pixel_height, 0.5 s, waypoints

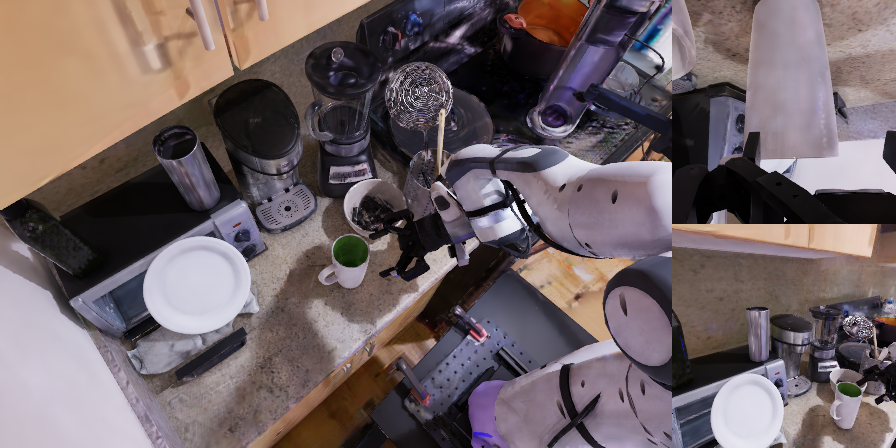R 83 867 369, -84 51 -18, 19 -4 -98, 88. Camera 1006, 0 89 46, 100 0 0

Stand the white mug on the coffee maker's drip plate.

R377248146504502502500
